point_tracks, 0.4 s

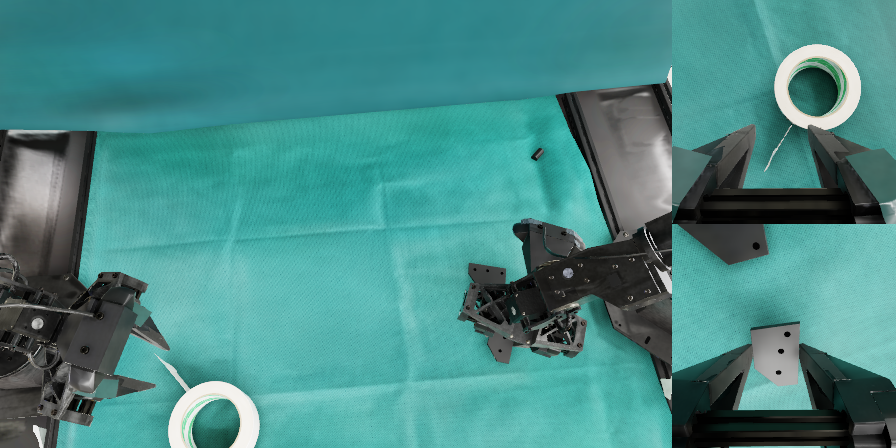R 239 158 745, 1 42 91, 94 31 -15, 34. L -207 162 598, 56 46 69, -24 88 -40, 37. Camera 780, -2 -42 -91
0: (531.2, 311.6, 0.636)
1: (485.1, 328.0, 0.749)
2: (522.4, 340.7, 0.741)
10: (58.0, 331.3, 0.516)
11: (145.4, 390.3, 0.586)
12: (164.4, 340.7, 0.609)

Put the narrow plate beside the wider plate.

0: (528.3, 317.9, 0.649)
1: (495.4, 337.0, 0.759)
2: (509.0, 341.5, 0.756)
10: (58.0, 331.2, 0.516)
11: (145.4, 390.5, 0.586)
12: (164.6, 340.4, 0.609)
